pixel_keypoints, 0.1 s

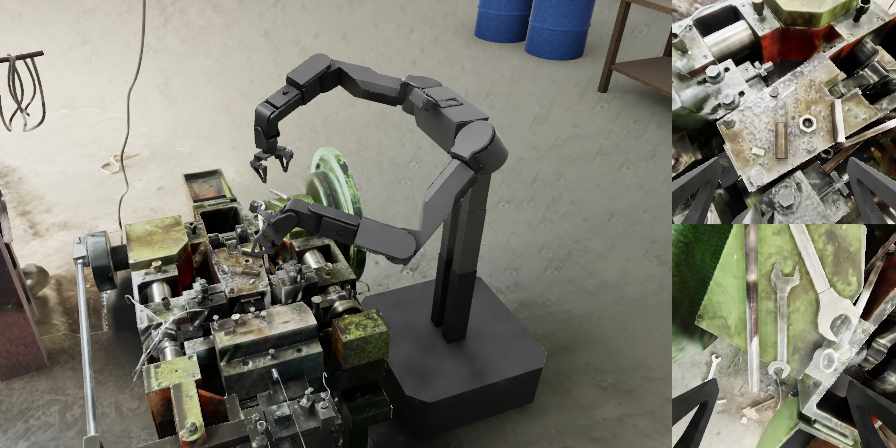R -216 -174 2081, 13 88 46, -65 43 -63, 100. L -229 54 1786, -65 52 54, 23 -55 80, 100. Camera 1155, 0 -83 -56

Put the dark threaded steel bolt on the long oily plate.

done
